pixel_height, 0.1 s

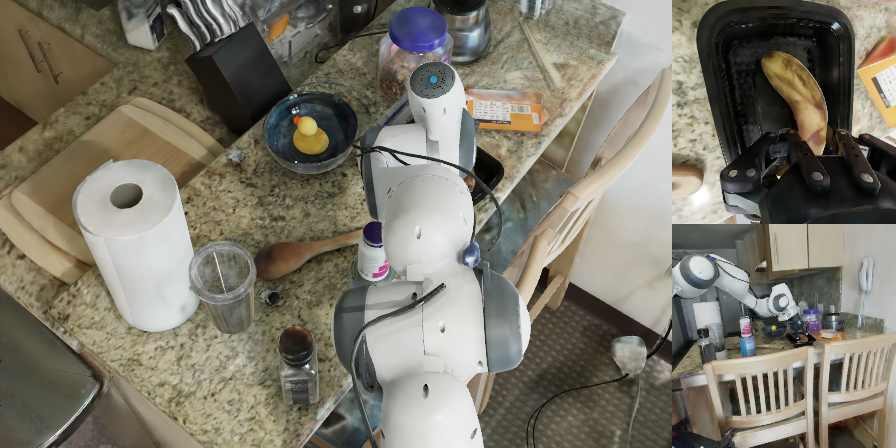R 222 1090 909, 23 92 31, 73 -37 58, 37. Camera 1124, 0 82 57, 100 0 0

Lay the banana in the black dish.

R451161032501501501499
